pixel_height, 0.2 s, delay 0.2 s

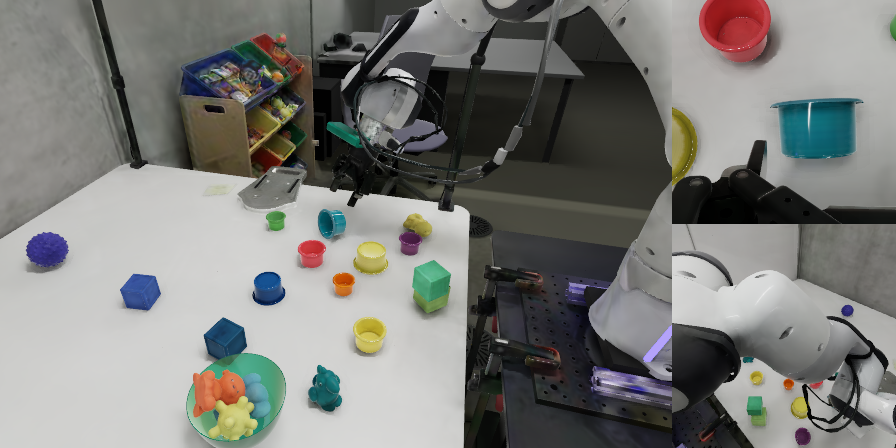R 13 557 958, -43 86 -27, -51 1 86, 88. Camera 659, 0 55 83, 100 0 0

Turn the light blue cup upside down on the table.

R347210059472500550499
